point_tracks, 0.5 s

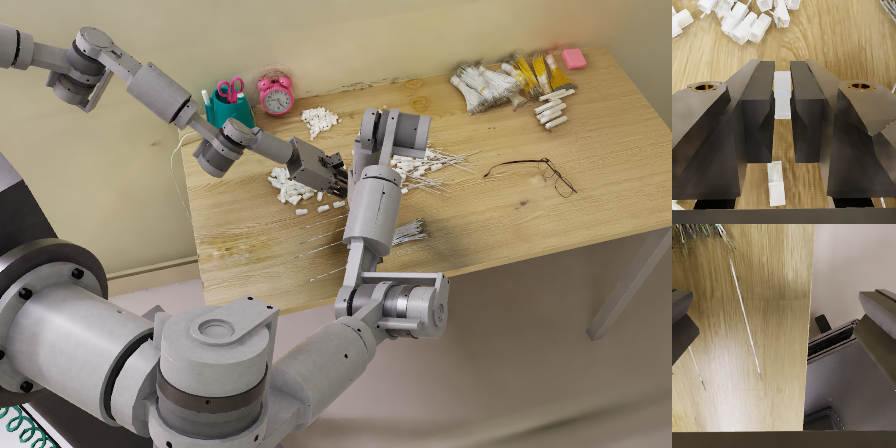R 52 53 1305, 0 60 80, 25 78 -58, 74. L 47 -81 1465, 67 27 69, 28 77 -57, 7. Camera 1188, 0 -59 -81
0: (364.3, 213.8, 1.209)
1: (355.8, 231.9, 1.332)
2: (368.9, 269.8, 1.278)
10: (320.2, 170.4, 1.382)
11: (358.8, 192.4, 1.457)
12: (355.1, 183.3, 1.473)

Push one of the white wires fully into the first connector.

0: (364.2, 213.8, 1.209)
1: (355.7, 232.0, 1.332)
2: (368.8, 269.9, 1.278)
10: (290.9, 229.2, 1.305)
11: (328.1, 249.4, 1.390)
12: (324.8, 242.3, 1.401)
